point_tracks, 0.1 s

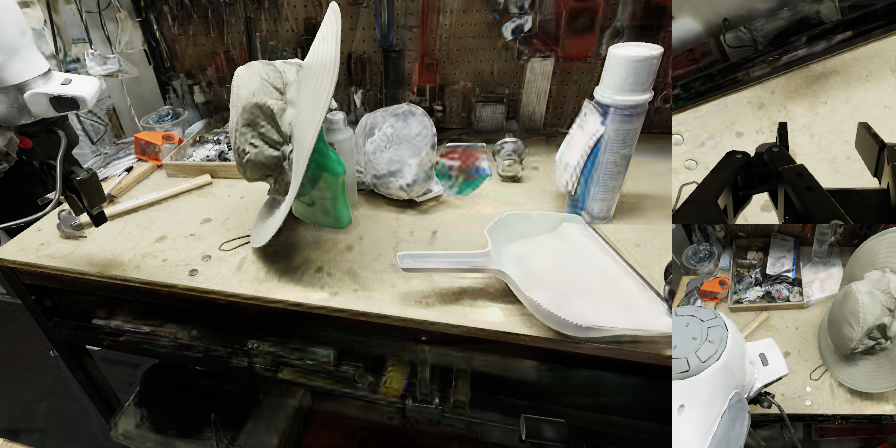R -380 -15 666, 9 77 63, -81 -31 50, 53. Camera 430, -9 -82 -57
0: (50.5, 144.9, 0.591)
1: (102.2, 221.5, 0.648)
2: (77.4, 207.2, 0.685)

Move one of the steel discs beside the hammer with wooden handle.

0: (80.0, 152.1, 0.591)
1: (127.7, 228.0, 0.648)
2: (104.6, 215.1, 0.682)
